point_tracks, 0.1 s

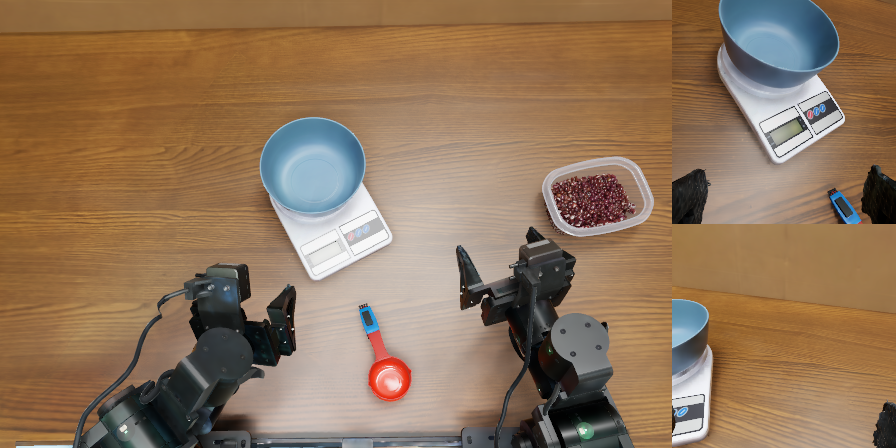R 211 29 738, -25 -81 52, 96 -26 5, 89. L -96 92 733, 31 -56 77, 93 1 -36, 73. Camera 904, -2 -34 -94
0: (536.7, 329.8, 0.675)
1: (457.1, 257.2, 0.735)
2: (536.2, 235.3, 0.741)
10: (219.8, 363.9, 0.641)
11: (294.8, 296.6, 0.716)
12: (231.9, 292.6, 0.750)

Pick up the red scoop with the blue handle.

0: (542.8, 325.7, 0.663)
1: (466.2, 246.8, 0.720)
2: (548.3, 229.9, 0.725)
10: (246.1, 357.1, 0.630)
11: (310.5, 292.7, 0.719)
12: (250.0, 299.3, 0.747)
